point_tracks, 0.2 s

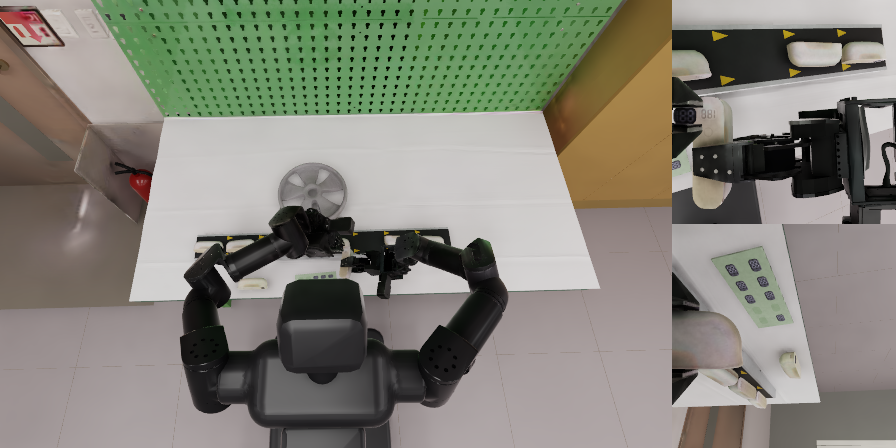R 39 150 1339, -87 13 48, -48 -43 -76, 38. L 12 79 1303, 49 42 76, -15 90 -40, 12. Camera 1427, 1 -40 -92
0: (377.9, 263.1, 1.282)
1: (350.6, 268.6, 1.361)
2: (343.1, 263.0, 1.317)
10: (321.7, 232.8, 1.212)
11: (338.9, 251.1, 1.297)
12: (340.2, 242.6, 1.310)

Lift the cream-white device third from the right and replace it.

0: (377.9, 263.2, 1.282)
1: (348.3, 266.9, 1.347)
2: (345.7, 264.9, 1.331)
10: (324.0, 233.9, 1.221)
11: (341.1, 250.5, 1.309)
12: (341.9, 245.2, 1.317)
